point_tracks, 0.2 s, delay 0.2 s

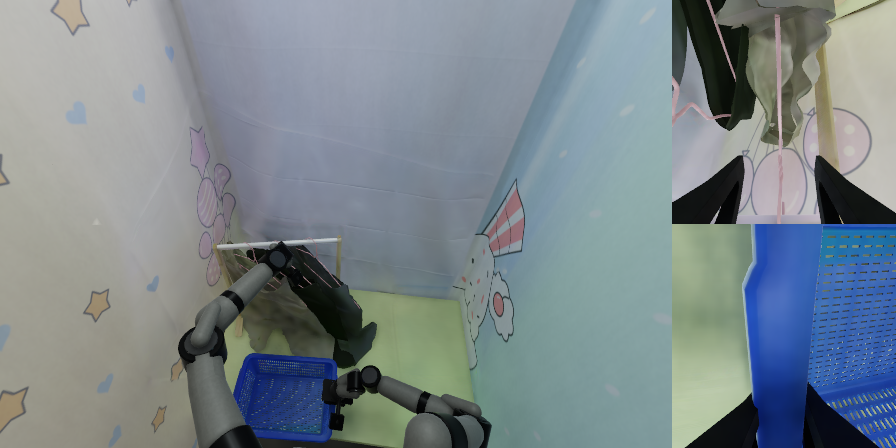R -17 601 1144, -27 66 70, -96 -24 -15, 18. L -227 136 1135, -46 33 83, -60 57 -56, 44. Camera 1319, -1 -70 -71
0: (340.9, 388.4, 1.059)
1: (336.4, 400.2, 1.146)
2: (325.7, 398.4, 1.141)
10: (280.4, 255.1, 1.035)
11: (262.4, 270.2, 1.117)
12: (275.8, 258.1, 1.153)

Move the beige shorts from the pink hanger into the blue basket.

0: (340.0, 388.6, 1.058)
1: (333.4, 400.1, 1.144)
2: (327.7, 399.2, 1.141)
10: (280.9, 255.4, 1.037)
11: (262.8, 270.5, 1.118)
12: (276.3, 258.5, 1.154)
